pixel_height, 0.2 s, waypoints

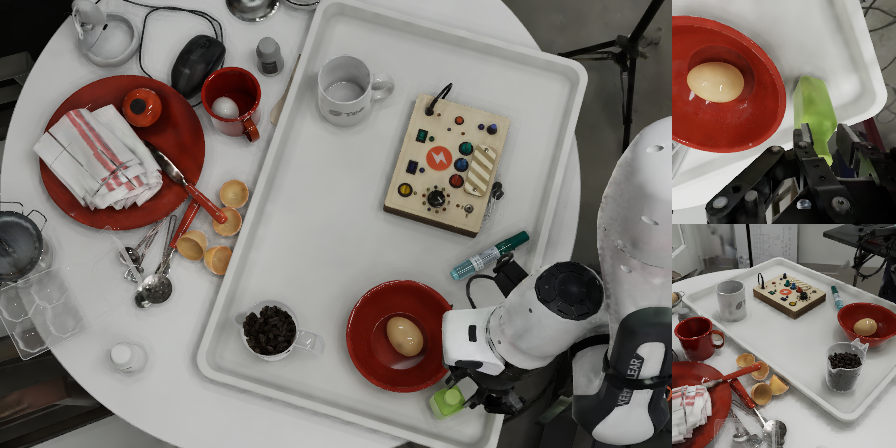R 170 1315 138, -23 95 -22, 68 0 -73, 25. Camera 1427, 0 96 27, 100 0 0

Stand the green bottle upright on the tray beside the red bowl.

R461392116500500500515
